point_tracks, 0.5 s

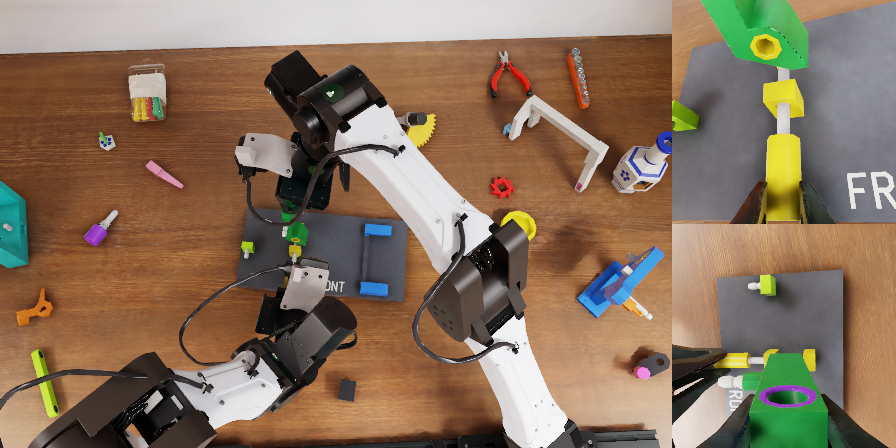R -65 -35 818, -34 45 83, 12 -85 51, 28. L -71 97 895, -10 -50 86, 96 19 22, 16. Camera 906, 1 -36 -93
0: (317.4, 154.8, 0.718)
1: (289.0, 213.8, 0.805)
2: (294.2, 186.4, 0.830)
10: (294.4, 335.5, 0.792)
11: (302.6, 286.6, 0.899)
12: (280.5, 283.0, 0.891)

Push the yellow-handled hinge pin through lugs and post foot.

0: (317.4, 154.6, 0.718)
1: (289.7, 209.6, 0.809)
2: (293.4, 190.1, 0.826)
10: (292.8, 349.7, 0.786)
11: (297.0, 297.5, 0.890)
12: (284.0, 295.4, 0.886)
